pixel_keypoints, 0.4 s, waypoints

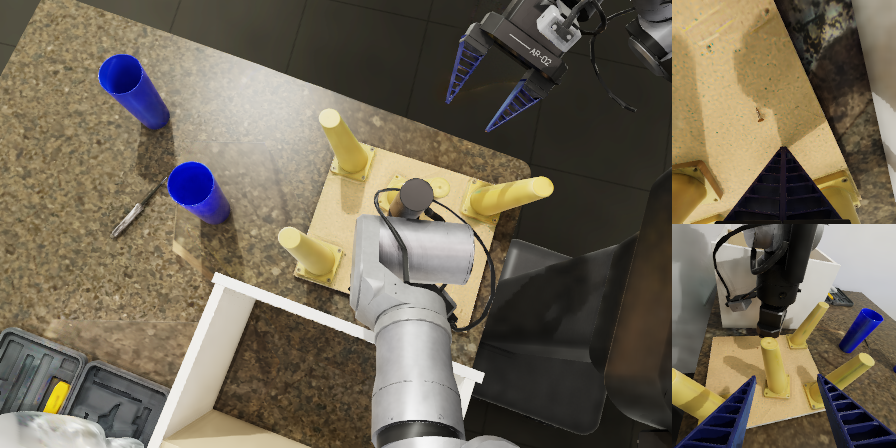R 177 -147 680, -56 81 20, -83 -54 -13, 64. L 66 72 827, 0 20 98, -70 70 -14, 1. Camera 852, 0 -20 -98

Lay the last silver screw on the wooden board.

R692212500661362501607304500 L549553500531583498551552502
